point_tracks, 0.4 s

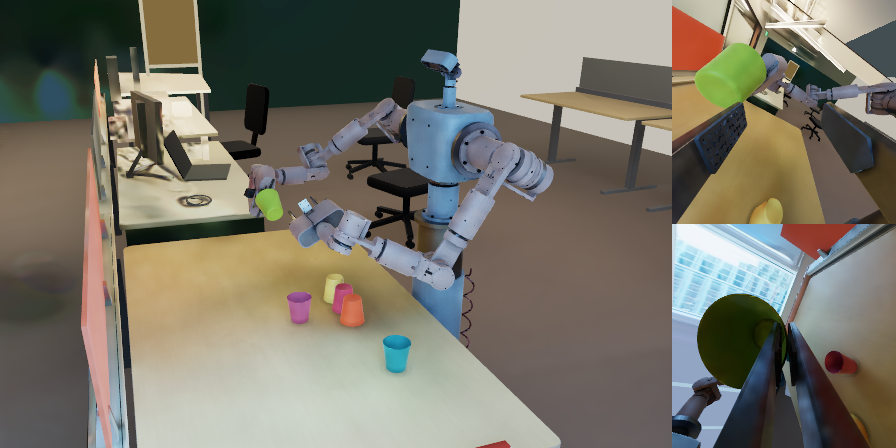R -227 -46 1904, 15 47 -87, -41 83 38, 5. L -100 -49 1824, -35 -33 88, 82 -56 11, 72. Camera 932, 0 -94 -34
0: (261.9, 193.1, 2.008)
1: (265.2, 206.0, 1.899)
2: (262.2, 212.8, 1.908)
10: (315.4, 221.0, 1.719)
11: (315.3, 199.3, 1.829)
12: (289.9, 216.4, 1.819)

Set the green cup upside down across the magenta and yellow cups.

0: (269.2, 190.3, 1.987)
1: (269.8, 196.0, 1.870)
2: (268.1, 202.1, 1.875)
10: (311.6, 215.2, 1.698)
11: (304.1, 185.7, 1.788)
12: (281.0, 207.0, 1.783)
